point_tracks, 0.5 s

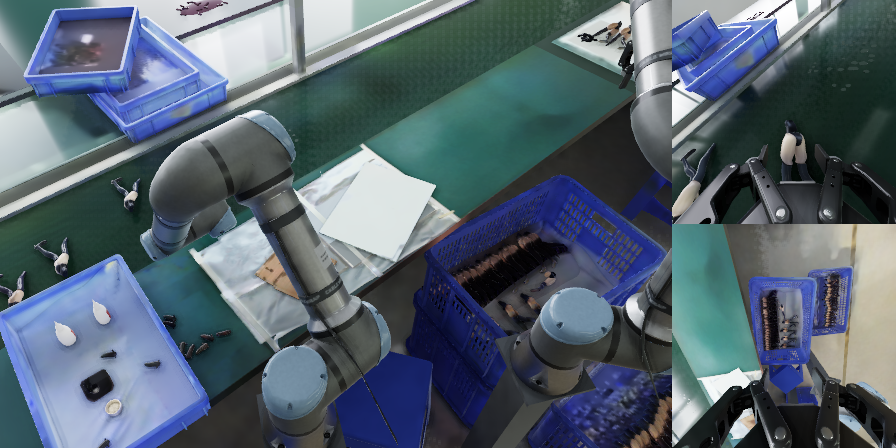R 684 -297 1173, -13 73 67, 54 62 -57, 70. L -393 -122 1522, -16 -2 99, 95 26 16, 74. Camera 1096, 0 -65 -76
0: (666.3, 42.8, 1.093)
1: (619.7, 84.4, 1.199)
2: (653.9, 103.3, 1.148)
10: (198.8, 180.2, 1.404)
11: (218.6, 187.0, 1.530)
12: (186.9, 178.4, 1.515)

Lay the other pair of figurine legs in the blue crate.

0: (666.2, 42.9, 1.093)
1: (619.6, 84.4, 1.199)
2: (654.0, 103.5, 1.148)
10: (200.2, 183.3, 1.423)
11: (219.1, 189.7, 1.549)
12: (189.1, 181.5, 1.534)
